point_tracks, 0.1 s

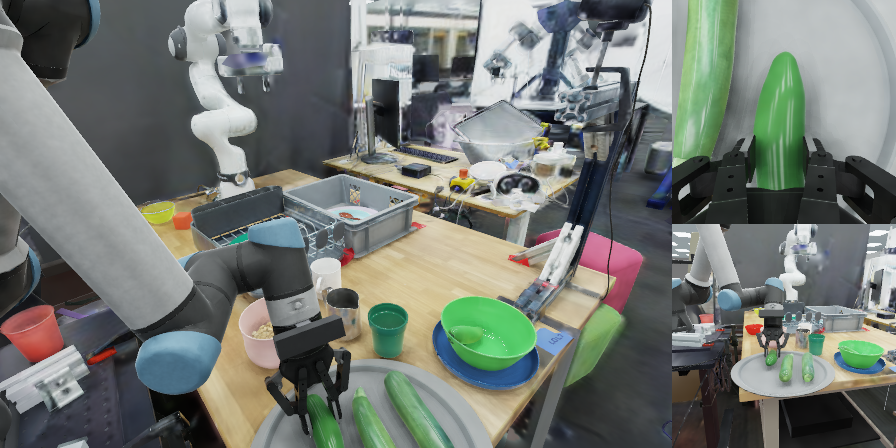R -23 290 499, 24 97 2, -91 23 -34, 32. Camera 506, -6 -90 -42
0: (301.8, 339.8, 0.496)
1: (336.7, 409.3, 0.508)
2: (304.7, 424.2, 0.490)

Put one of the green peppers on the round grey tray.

0: (301.1, 340.7, 0.496)
1: (326.1, 414.6, 0.502)
2: (313.8, 420.3, 0.495)
